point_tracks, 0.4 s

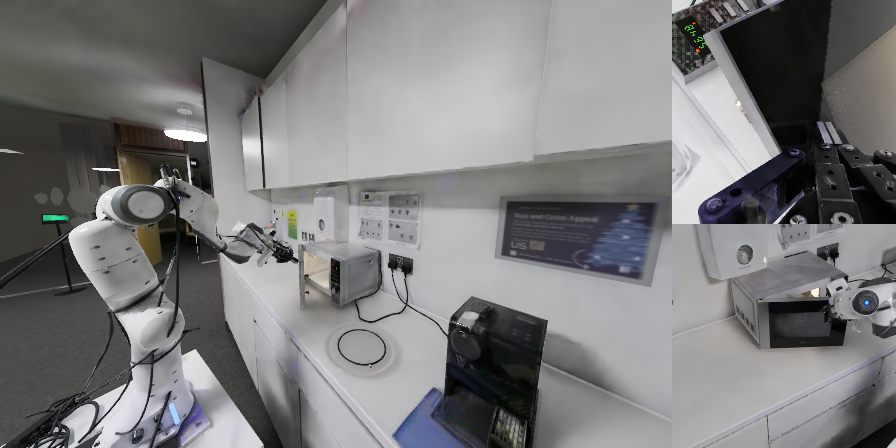R -213 197 1046, 76 54 36, -65 68 35, 0. Camera 562, -1 -99 -14
0: (276.1, 250.0, 1.004)
1: (296.8, 260.0, 1.043)
2: (294.7, 262.3, 1.050)

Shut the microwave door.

0: (290.3, 249.1, 1.023)
1: (310.6, 258.2, 1.062)
2: (308.5, 260.8, 1.068)
